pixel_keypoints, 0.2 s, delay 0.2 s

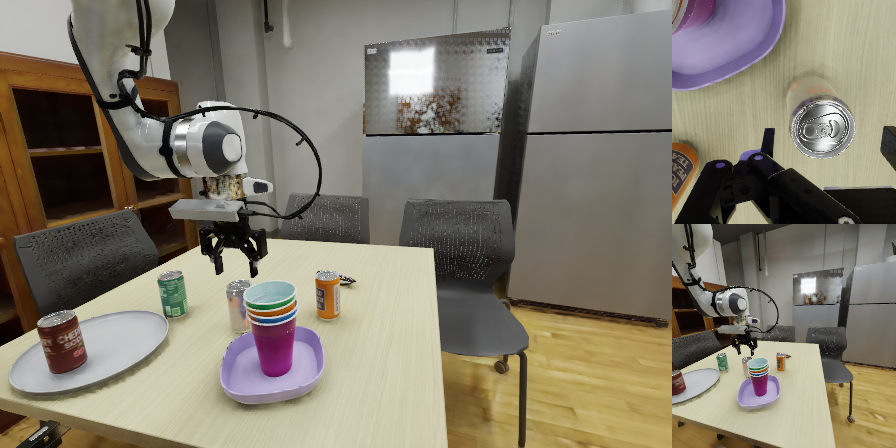R -214 108 709, 3 96 27, -97 -3 23, 78. Camera 420, -3 -96 -26

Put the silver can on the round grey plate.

R397505511424587510382581511
